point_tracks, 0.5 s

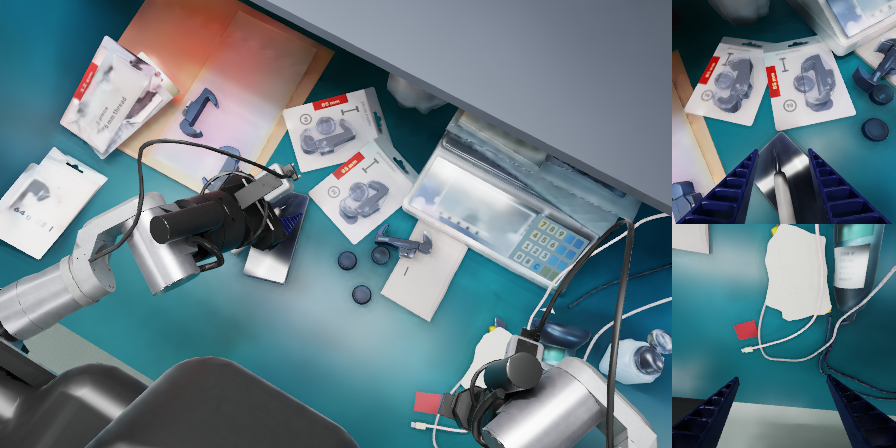R 206 276 914, 0 25 97, 94 34 -9, 89. L -75 -36 1067, 58 -23 78, 51 85 -14, 51. Camera 1092, 0 -25 -97
0: (507.5, 428.6, 0.797)
1: (448.1, 409.6, 0.918)
2: (523.6, 438.6, 0.909)
10: (237.4, 218.1, 0.973)
11: (300.8, 220.5, 1.062)
12: (278.5, 183.3, 1.072)

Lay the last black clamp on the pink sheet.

0: (507.3, 428.6, 0.797)
1: (447.7, 409.6, 0.918)
2: (523.8, 438.8, 0.909)
10: (287.2, 215.7, 0.964)
11: (340.2, 238.2, 1.055)
12: (331.2, 197.7, 1.067)
